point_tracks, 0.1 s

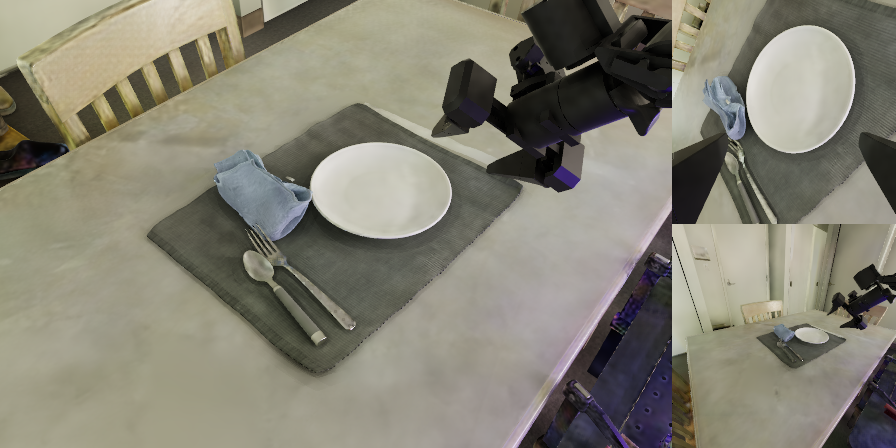R 153 -86 672, -53 19 82, 80 42 42, 86. Camera 569, 0 -70 -71
0: (555.4, 113.5, 0.574)
1: (434.5, 127.4, 0.650)
2: (499.2, 170.6, 0.695)

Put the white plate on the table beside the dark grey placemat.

0: (544.8, 139.1, 0.598)
1: (432.4, 143.7, 0.680)
2: (491.1, 199.1, 0.714)
